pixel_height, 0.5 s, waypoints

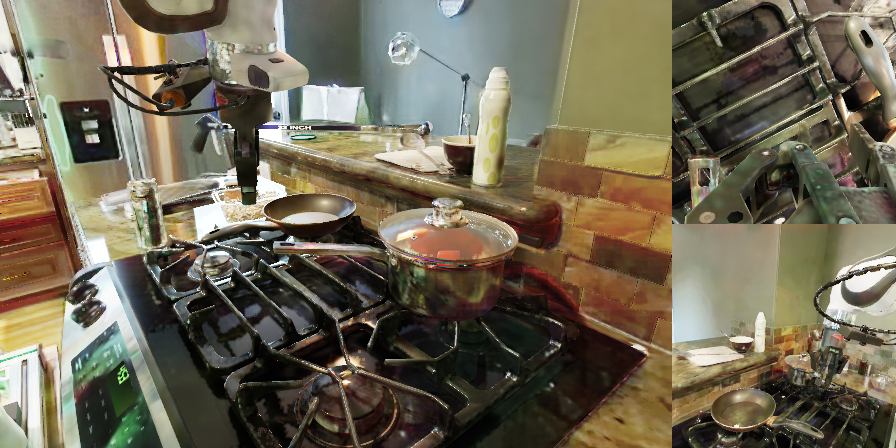R -136 175 601, -7 98 20, -16 -21 96, 34. Camera 377, -1 36 93, 100 2 0

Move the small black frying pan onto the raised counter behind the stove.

R288193165534541495501
